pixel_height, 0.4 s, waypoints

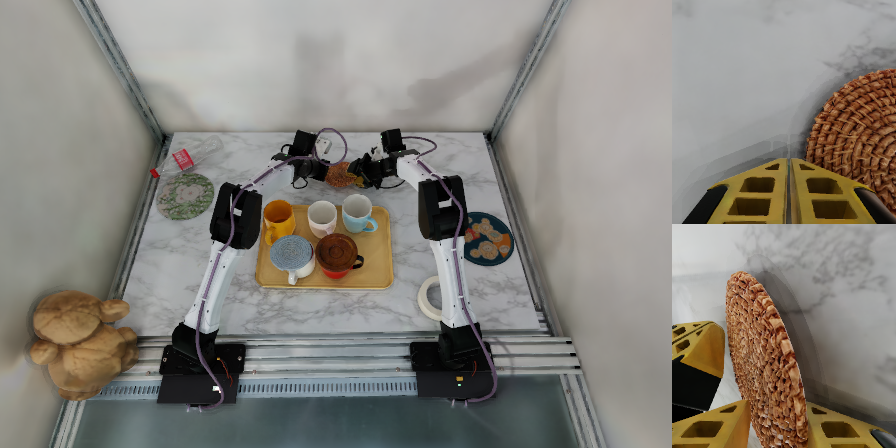R 51 928 741, -73 63 25, 59 77 -23, 25. L -38 938 782, 38 73 56, 89 -12 -45, 0. Camera 951, 0 85 52, 100 0 0

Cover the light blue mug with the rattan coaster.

R350175035504500511501 L322168021499500500500
